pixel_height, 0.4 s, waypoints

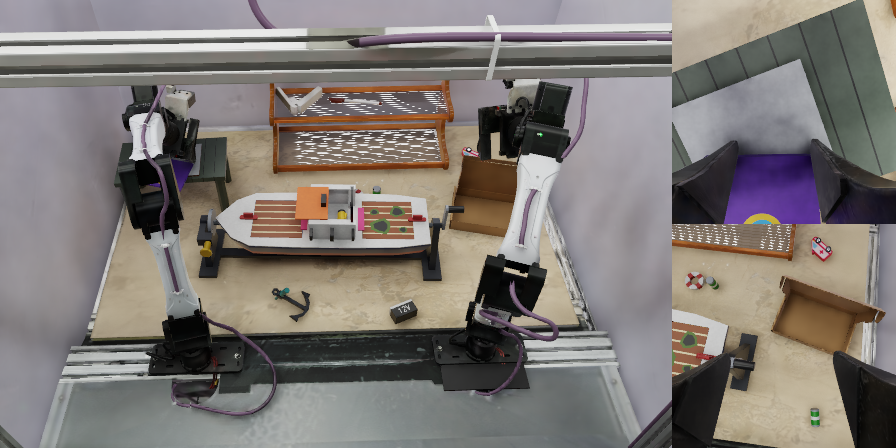R 338 809 930, -15 52 84, 98 0 18, 87. L -388 1007 1111, 17 77 61, 97 0 -26, 60. Camera 1172, 0 75 66, 100 0 0

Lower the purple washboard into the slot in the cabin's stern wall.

R501142363500500500500 L181154166500500500501
